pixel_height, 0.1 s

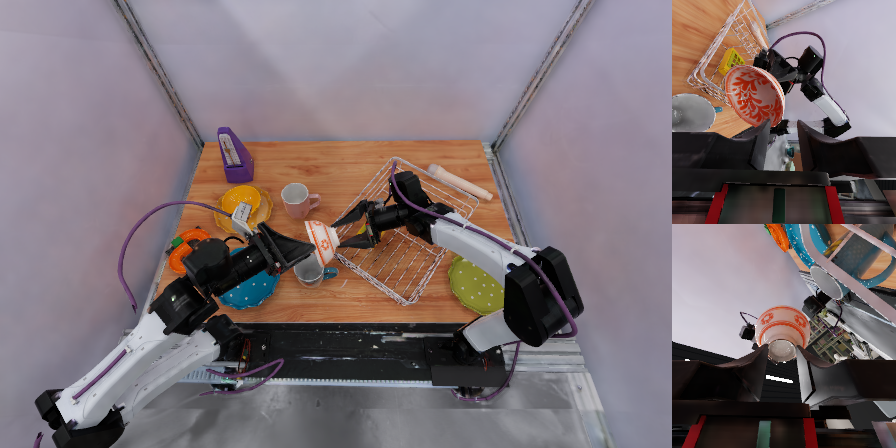R -2 626 341, -94 34 -6, 29 68 -67, 47. L -75 571 275, 77 16 62, 33 -93 -16, 43. Camera 855, -1 86 51, 100 2 0

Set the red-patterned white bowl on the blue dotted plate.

R340234229500500500455 L307241286502490501499
